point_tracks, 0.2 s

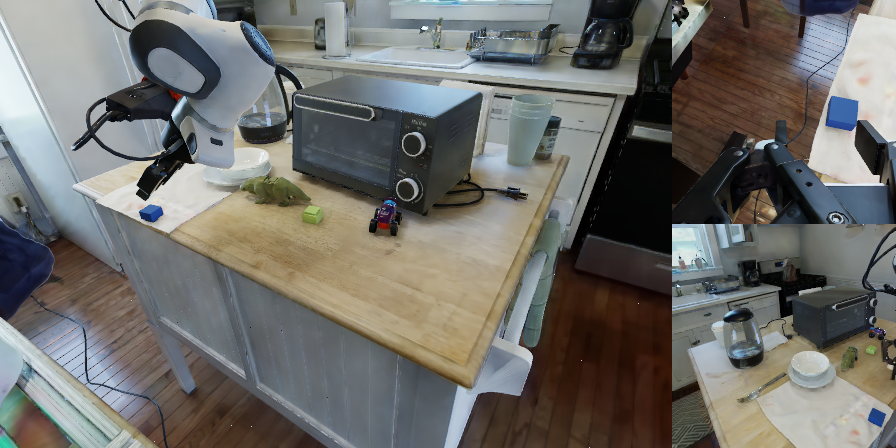R -338 -70 689, -68 52 51, 17 -57 80, 54. Camera 413, -4 -83 -55
0: (183.1, 145.2, 0.627)
1: (140.6, 196.4, 0.659)
2: (163.5, 176.9, 0.719)

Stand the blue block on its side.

0: (200.1, 166.3, 0.649)
1: (153.9, 204.6, 0.690)
2: (180.6, 186.5, 0.747)
